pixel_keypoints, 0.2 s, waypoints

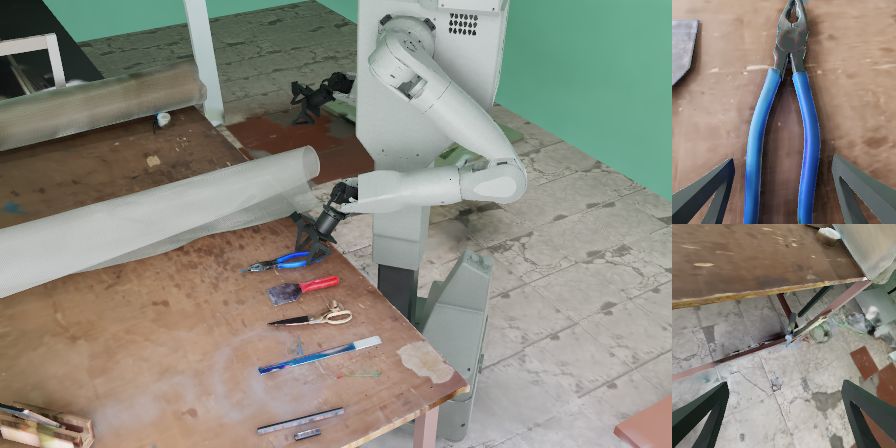R -145 -389 2622, -77 37 52, -5 -85 53, 89. L -91 87 2136, -56 79 24, -40 -51 76, 75. Base. Camera 1297, 0 -83 -56

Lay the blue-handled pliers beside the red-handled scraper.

R485311500459353500458317500 L492486492461521494474550490 B500500500
